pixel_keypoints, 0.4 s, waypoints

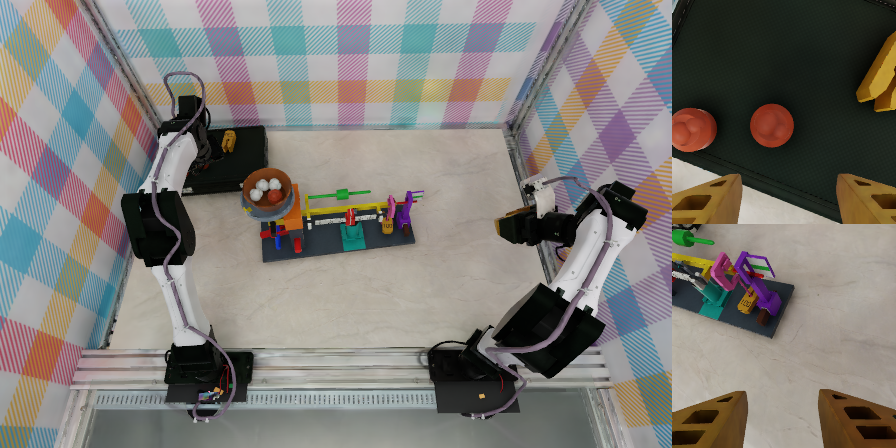R 361 -8 830, -53 -14 83, 82 -33 47, 36. L -361 -180 1060, -21 5 98, 89 -42 21, 47. Camera 960, -1 -50 -87

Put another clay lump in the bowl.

R724507500659501500675488500 L361388511379396510352412507
